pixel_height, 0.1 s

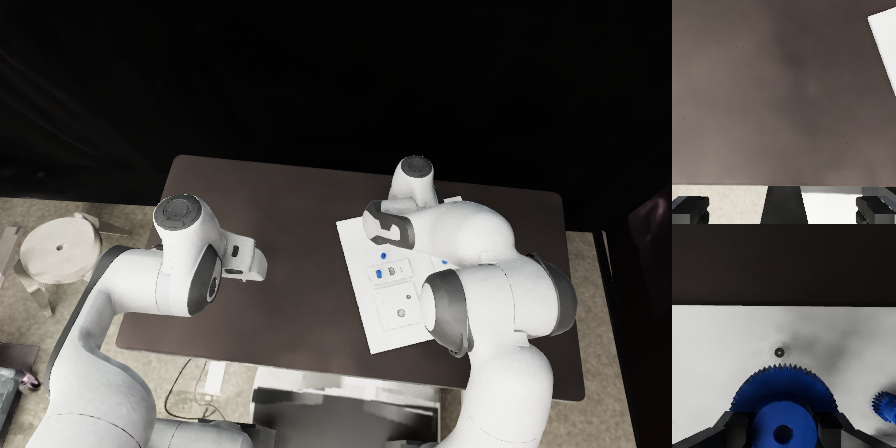R 187 1120 550, 0 100 0, 97 0 24, 33. L -223 879 315, 0 100 1, 99 0 -10, 78. Camera 1189, 1 90 44, 100 -1 0

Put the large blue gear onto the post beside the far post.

R396225066500500500490 L220274310500500500501
